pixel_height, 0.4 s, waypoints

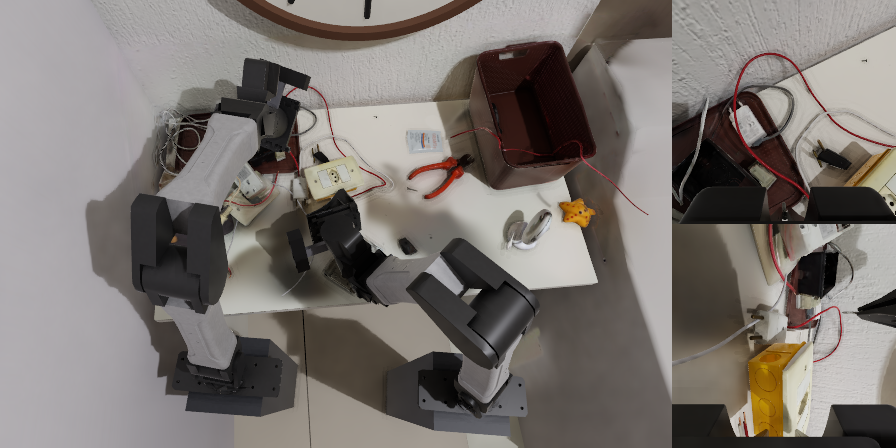R 23 803 389, -32 42 85, -13 -91 40, 23. L -106 750 484, 20 81 55, 92 3 -38, 4. Camera 855, 1 93 38, 100 -1 0

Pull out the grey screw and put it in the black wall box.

R343196052504501501501 L258132102512431497496
